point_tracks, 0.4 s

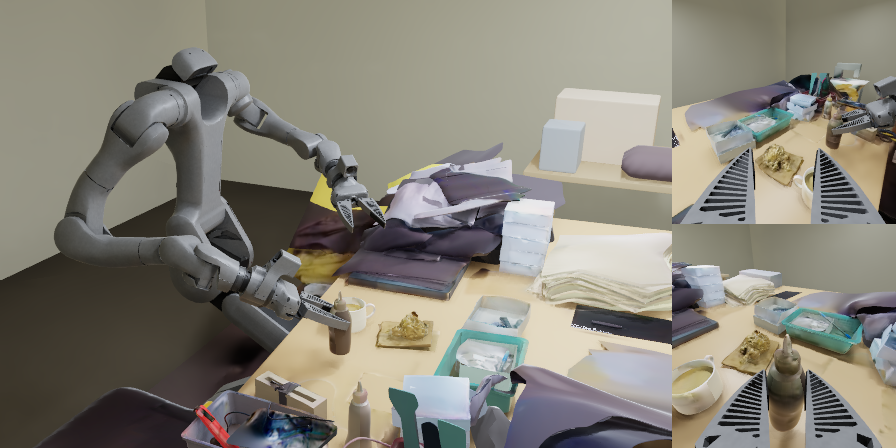R 10 216 1666, 87 38 31, 18 33 -93, 50. L 82 2 1924, 33 61 -72, -94 12 -32, 80. Camera 892, 0 -94 -34
0: (293.5, 300.0, 1.629)
1: (337.4, 311.6, 1.698)
2: (343.1, 325.4, 1.633)
10: (351.6, 198.4, 2.010)
11: (349.5, 227.3, 1.908)
12: (384.6, 222.6, 1.940)

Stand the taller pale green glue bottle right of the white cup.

0: (285.1, 292.3, 1.674)
1: (324.7, 302.0, 1.754)
2: (333.2, 313.6, 1.697)
10: (351.6, 198.5, 2.010)
11: (349.3, 227.4, 1.907)
12: (384.8, 222.7, 1.940)
